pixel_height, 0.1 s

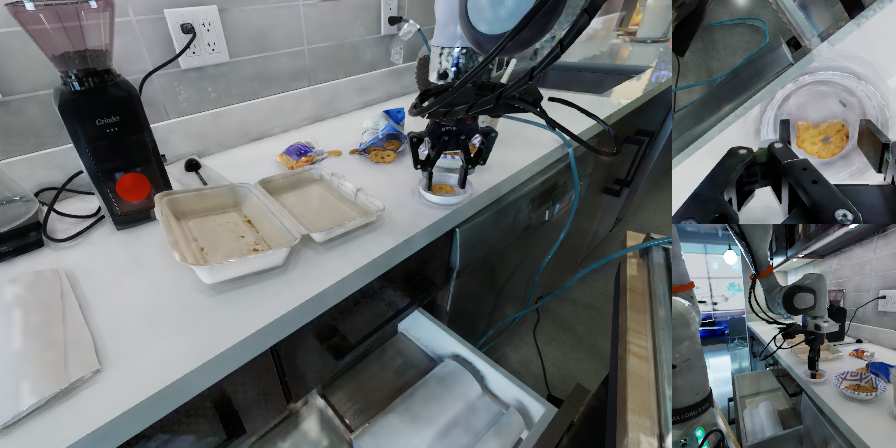R 170 278 521, 0 100 0, -100 0 0, 50. Camera 301, -4 56 83, 100 8 0

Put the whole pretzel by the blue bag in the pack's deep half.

R443162058500500500530
